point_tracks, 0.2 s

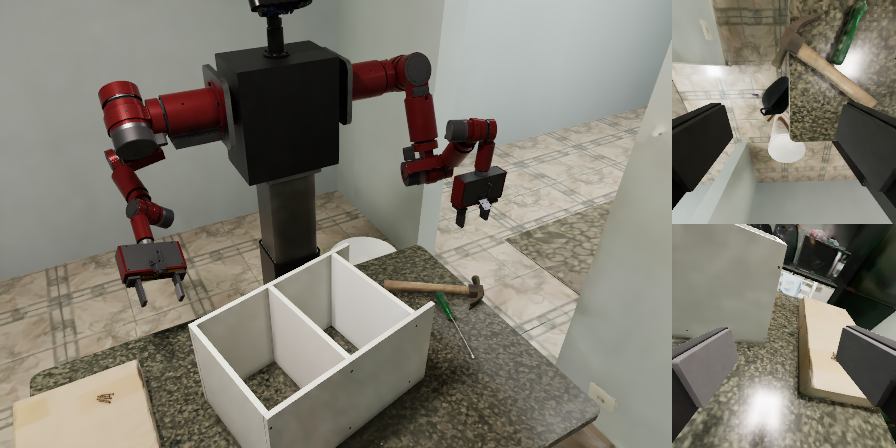R -415 174 1216, 42 78 -47, -79 6 -61, 78. L 396 -17 1480, -1 83 56, -89 24 -38, 78. Camera 1039, 0 -83 -56
0: (150.0, 256.4, 1.273)
1: (182.3, 293.9, 1.246)
2: (141.3, 299.9, 1.186)
10: (479.4, 182.0, 1.413)
11: (458.9, 222.2, 1.461)
12: (485.4, 214.3, 1.498)

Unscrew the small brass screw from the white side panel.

0: (151.9, 257.2, 1.269)
1: (179.9, 295.5, 1.236)
2: (148.2, 300.1, 1.190)
